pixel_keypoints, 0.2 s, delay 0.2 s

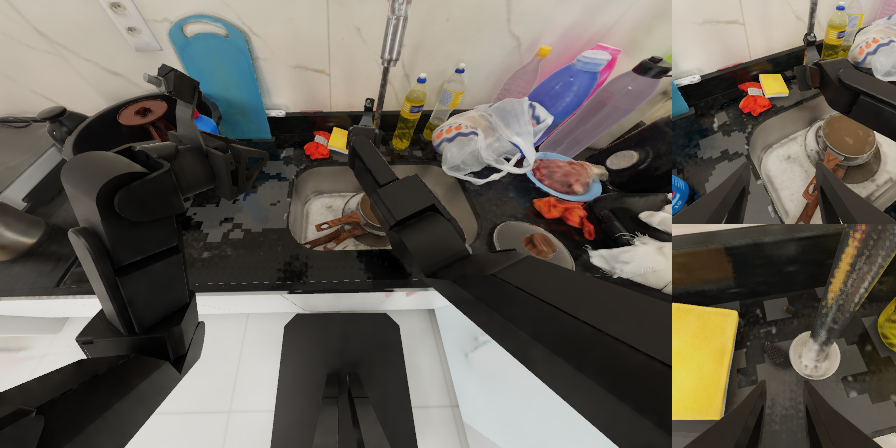R 98 -284 647, 17 -37 92, 98 17 -11, 25. L -143 -120 319, 45 -50 74, 87 42 -24, 45. Base. Camera 477, -1 -50 -87

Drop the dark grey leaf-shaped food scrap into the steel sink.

R525374497521376497531377500 L341426501432405499401384503 B500500500
